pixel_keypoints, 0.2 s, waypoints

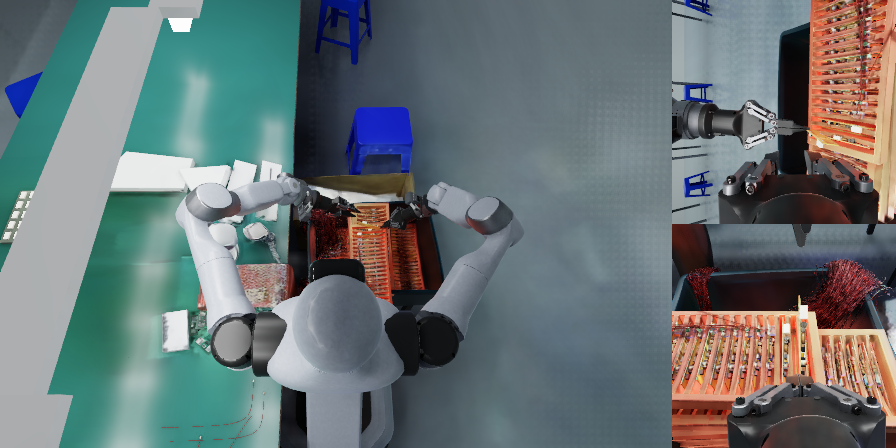R 182 15 1494, -62 35 70, 0 -89 45, 2. L 74 -38 1400, 83 25 50, -56 45 70, 30. Camera 1265, 1 -46 -89

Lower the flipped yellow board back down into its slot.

R568490503546508505545505501 L493471500515487505525481495
